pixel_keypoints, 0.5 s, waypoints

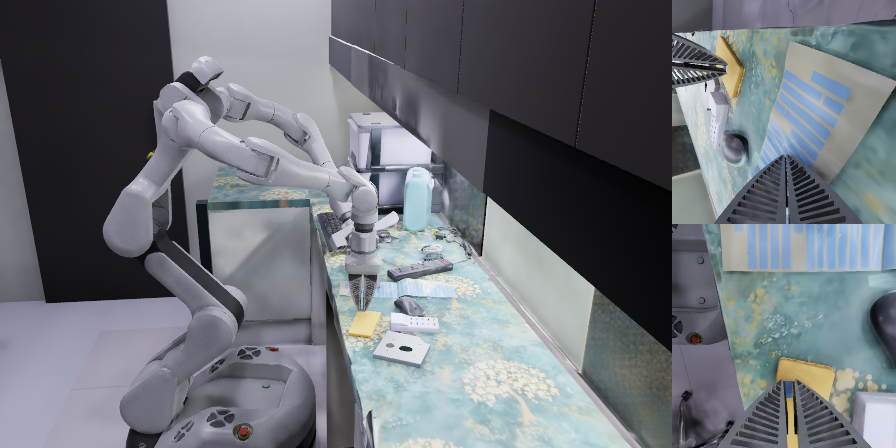R 75 238 1727, -1 94 34, 100 3 -6, 8. L 129 194 1914, 32 82 -47, -25 55 80, 0. Camera 854, 0 -94 -34

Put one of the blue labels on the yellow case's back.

R532571485527628486535629486 L527543501539593501541589501
